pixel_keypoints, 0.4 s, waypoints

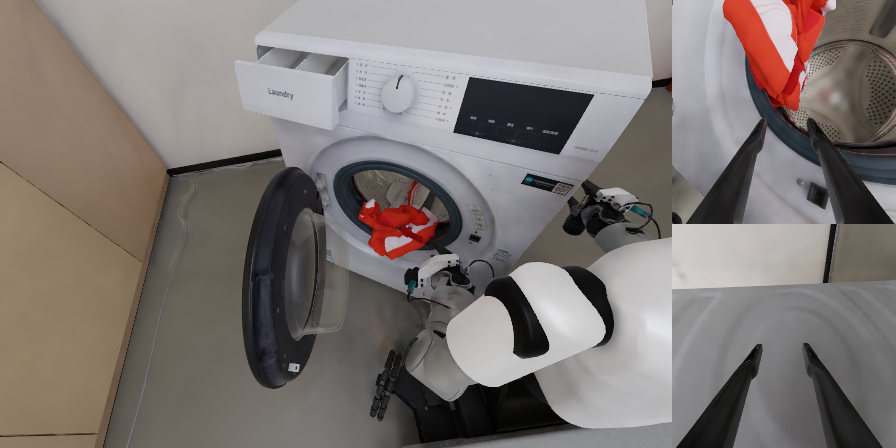R 582 -104 722, 0 -75 66, 9 66 75, 41. L 239 66 717, -7 -49 87, -16 -85 -49, 41. Camera 1081, -11 -57 -81

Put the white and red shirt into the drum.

L601592554575534546581560545
